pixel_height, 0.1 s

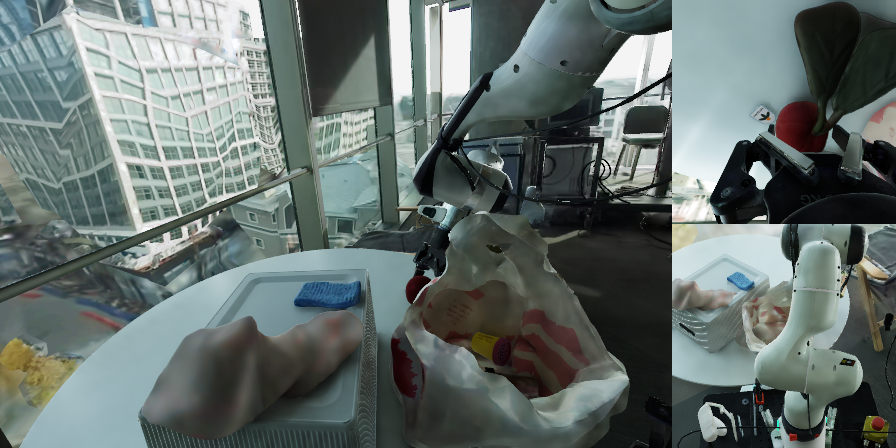R 163 438 684, -45 89 -10, 22 0 -98, 88. Camera 475, -4 33 94, 99 11 0

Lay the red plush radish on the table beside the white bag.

R424292038500500499500
